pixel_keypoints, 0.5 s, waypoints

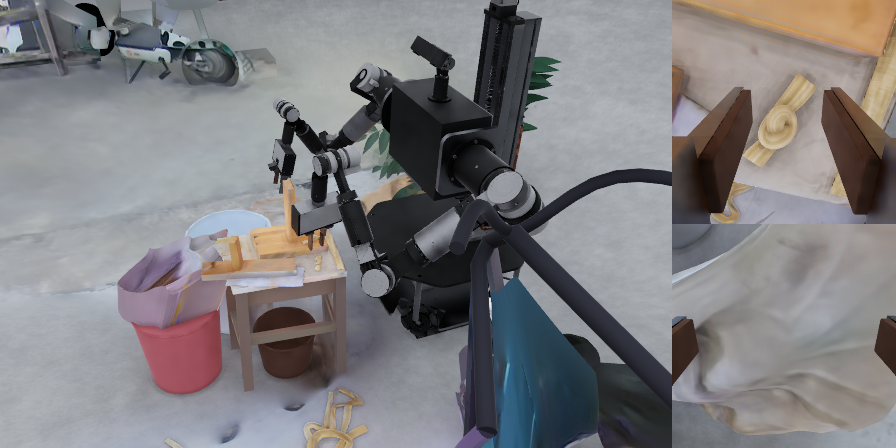R -223 -150 2299, -21 86 46, -34 -51 79, 74. L -58 58 1723, -6 71 70, 87 -30 38, 29. Camera 1529, 0 -83 -56

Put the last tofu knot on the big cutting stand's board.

L480501482492539484472538496
